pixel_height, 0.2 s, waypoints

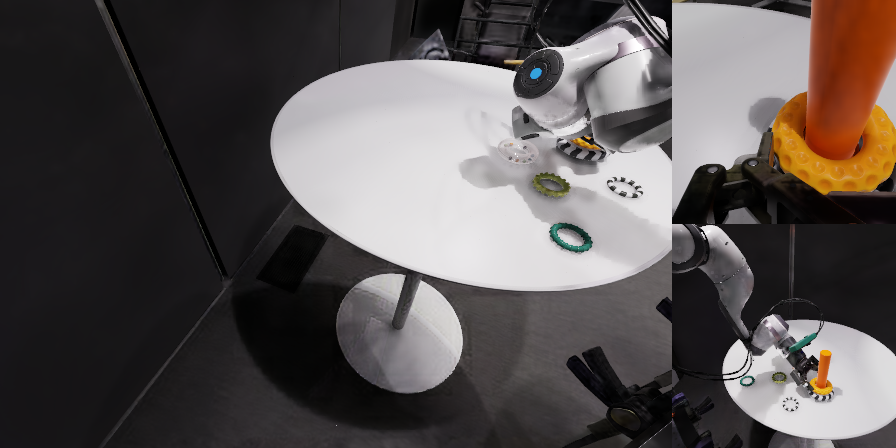R 552 376 622, 75 53 40, 48 0 -88, 85. Camera 415, 1 73 69, 100 -1 0

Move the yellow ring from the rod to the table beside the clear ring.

R587137039499500500487
